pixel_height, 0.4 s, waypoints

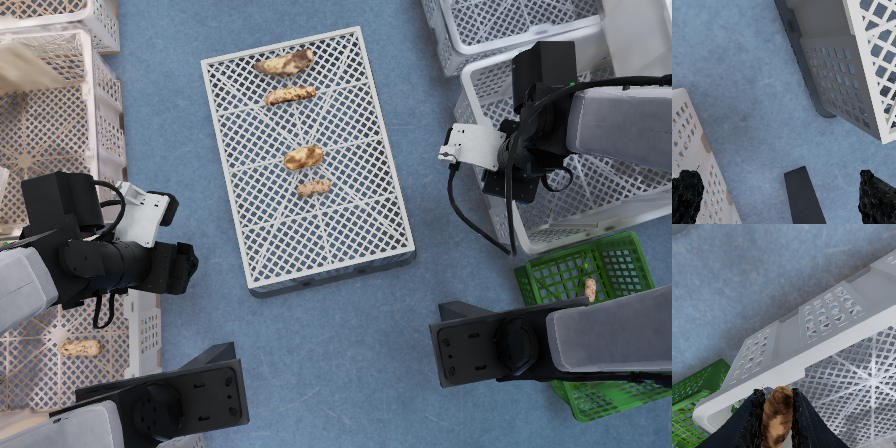R 251 624 130, 11 99 -2, 29 -1 96, 16. L -245 625 2, 14 99 5, 98 -13 -16, 77. Camera 862, 1 100 9, 100 -1 0

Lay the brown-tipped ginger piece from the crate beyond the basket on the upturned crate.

R455199250497486499484 L116282231508446508501
